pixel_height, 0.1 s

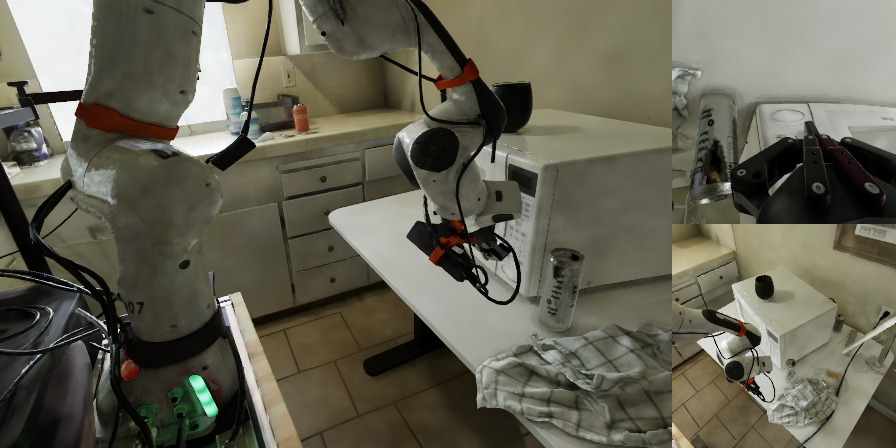R 279 395 650, 44 79 43, -46 -21 86, 0. Camera 516, -4 42 91, 100 9 0

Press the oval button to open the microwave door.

R493268081497501498501
